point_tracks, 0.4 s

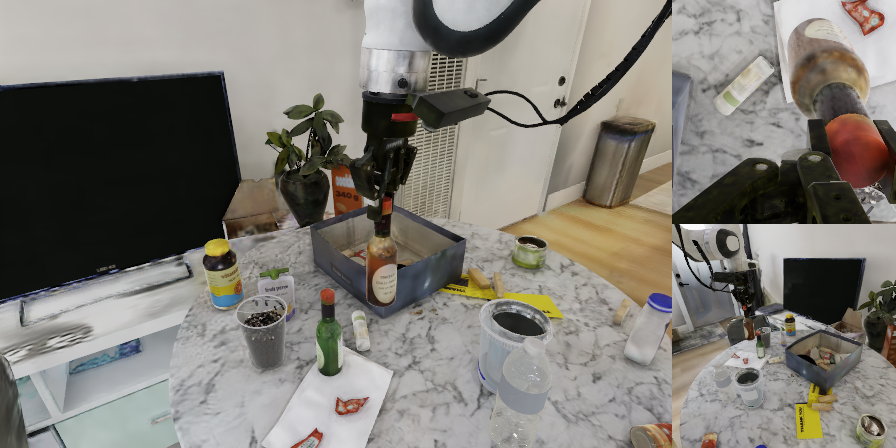R 66 -22 575, -4 89 46, -65 33 -69, 25. Camera 584, -2 -90 -44
0: (388.7, 128.2, 0.520)
1: (388.9, 204.7, 0.590)
2: (371.6, 213.9, 0.559)

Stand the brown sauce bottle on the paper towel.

0: (380.9, 171.9, 0.523)
1: (376.9, 243.9, 0.589)
2: (369.4, 249.3, 0.576)
